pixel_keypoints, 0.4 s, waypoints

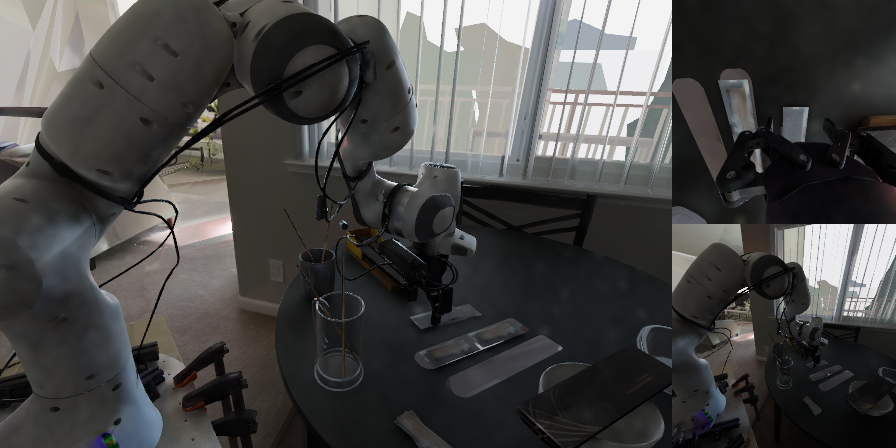R 199 202 888, -1 92 39, -38 -37 85, 89. Camera 562, 1 -92 -39

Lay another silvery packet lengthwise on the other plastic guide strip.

R592573506597656520577627493
